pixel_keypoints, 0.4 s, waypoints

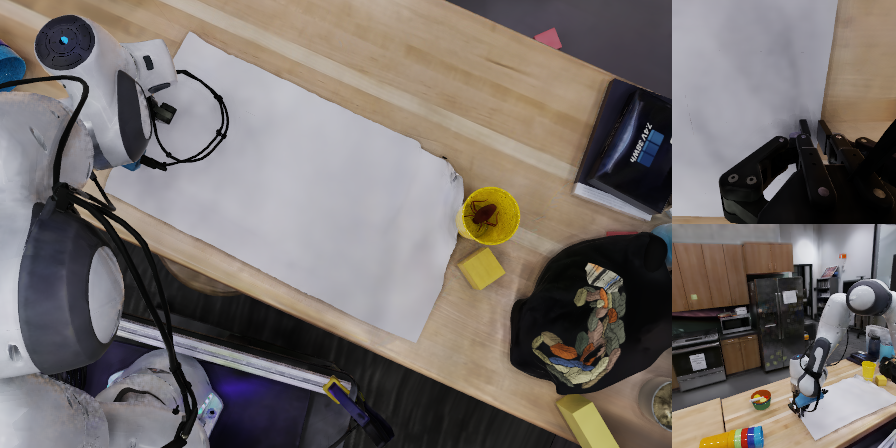R -311 -189 1056, -1 5 100, -90 -44 2, 16. Camera 1062, 1 -6 -100

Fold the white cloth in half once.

R286299487315332488304325488
